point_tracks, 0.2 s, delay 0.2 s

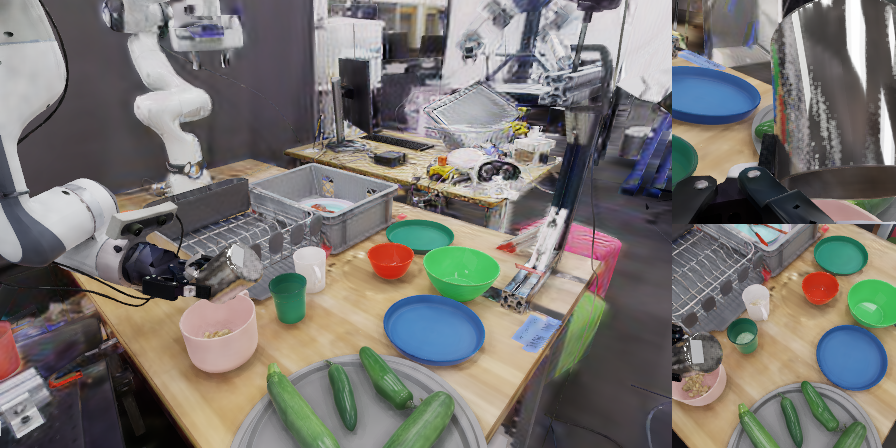R -191 99 631, 96 18 -24, -27 23 -93, 72. Camera 506, -4 -90 -43
0: (161.1, 268.2, 0.659)
1: (236.0, 273.3, 0.673)
2: (205.4, 293.8, 0.588)

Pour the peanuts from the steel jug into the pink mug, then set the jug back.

0: (158.8, 277.1, 0.663)
1: (226.2, 284.6, 0.652)
2: (207.4, 296.2, 0.605)
